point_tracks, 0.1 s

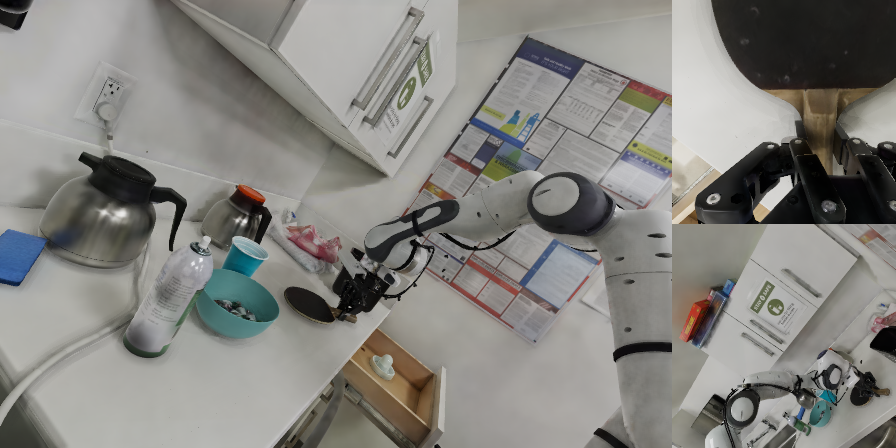R 13 274 993, -55 82 15, -32 -38 87, 26. Camera 380, 54 -83 -14
0: (362.5, 282.7, 0.975)
1: (343.0, 318.6, 0.973)
2: (337.9, 309.2, 1.013)

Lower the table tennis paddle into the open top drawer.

0: (380.0, 278.2, 0.983)
1: (359.4, 311.6, 0.991)
2: (356.8, 307.6, 1.008)
